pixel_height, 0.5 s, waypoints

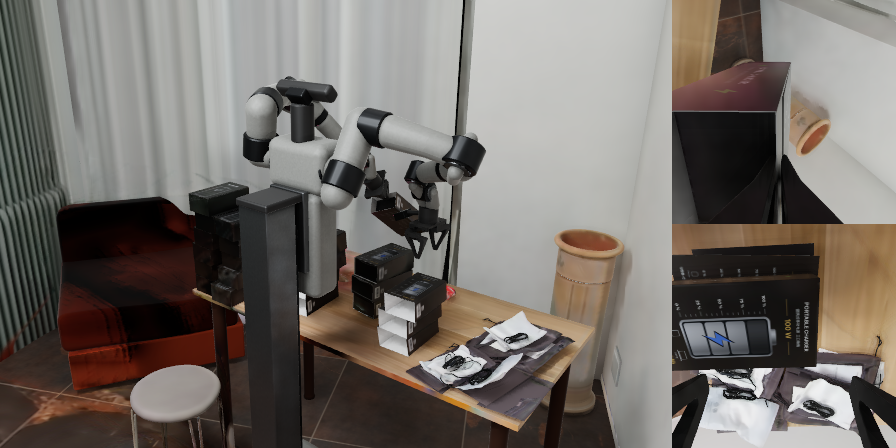R 263 691 1669, 0 100 -2, 67 1 74, 89. L 175 653 2058, 50 71 49, 17 -64 75, 3. Camera 969, 0 34 94, 100 0 0

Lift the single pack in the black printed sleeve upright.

R426251277 L387185363477467478497
